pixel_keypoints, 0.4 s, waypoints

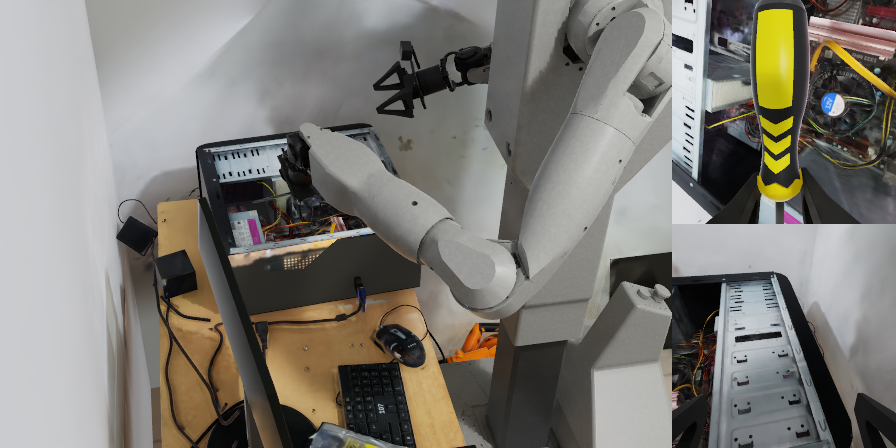R 97 -276 2141, -94 30 18, -5 -62 78, 89. L -72 -67 1957, -11 35 93, 42 87 -28, 25. Camera 1378, 0 -79 -62

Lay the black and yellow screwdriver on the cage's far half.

R596285500546331501542294499 L428363559430402559426391555
